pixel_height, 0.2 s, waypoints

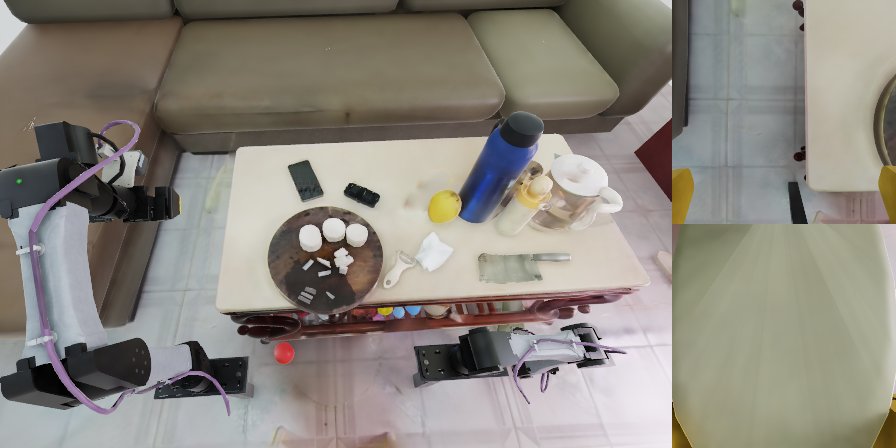R 634 1238 225, 32 83 46, 93 -17 -33, 79. L -382 527 366, -2 88 48, 100 -1 6, 93. Camera 1290, 0 85 53, 100 0 0

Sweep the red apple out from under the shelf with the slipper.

R501345052506493509460 L147208764
